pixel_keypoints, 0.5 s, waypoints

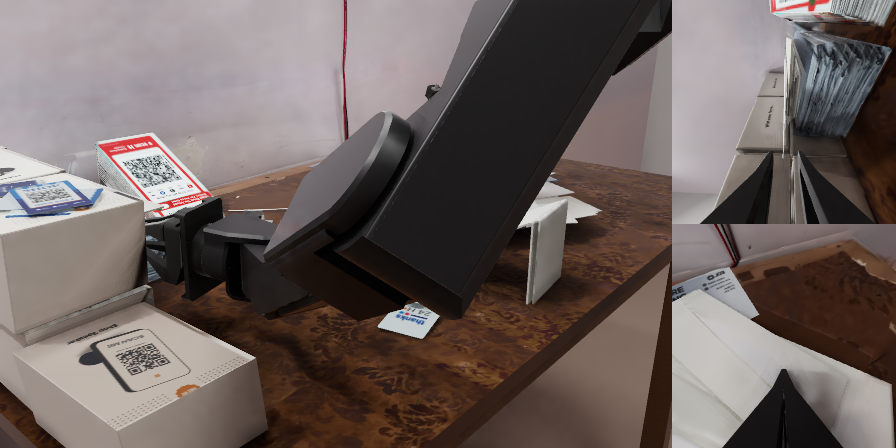R 197 -146 1406, -30 41 86, 91 -15 39, 0. L -221 12 774, -89 -17 43, -1 93 36, 23. Camera 358, -1 -94 -33

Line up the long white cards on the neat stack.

R623354500593402500601400500 L397539499314538501311480499
